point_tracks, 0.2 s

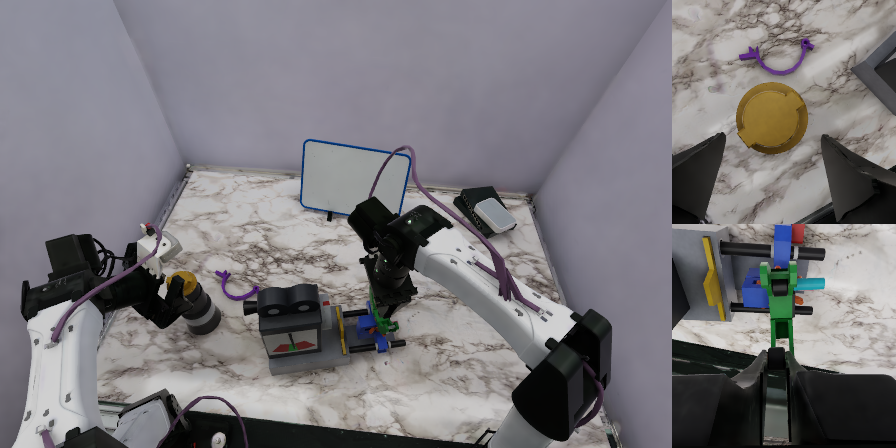R 97 162 688, -5 49 87, 97 -18 16, 15. L -325 134 700, 43 -8 90, 81 47 -35, 87. Camera 810, 3 -63 -78
0: (397.8, 285.7, 0.583)
1: (376.9, 307.9, 0.685)
2: (393.6, 304.2, 0.691)
10: (114.5, 308.2, 0.592)
11: (191.9, 305.4, 0.681)
12: (157.6, 276.8, 0.718)

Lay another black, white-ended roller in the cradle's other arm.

0: (396.7, 281.8, 0.598)
1: (380.8, 308.5, 0.695)
2: (390.2, 306.3, 0.699)
10: (114.5, 308.3, 0.592)
11: (191.9, 305.4, 0.681)
12: (157.6, 276.8, 0.718)
